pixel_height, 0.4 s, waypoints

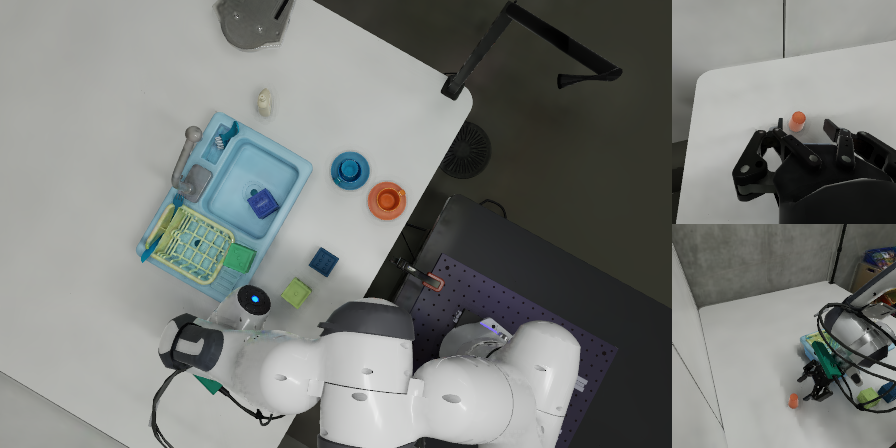R -313 1223 -270, -49 71 -50, -70 1 71, 75. Camera 1319, 1 100 4, 100 -1 0

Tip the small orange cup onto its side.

R197362065499498502499
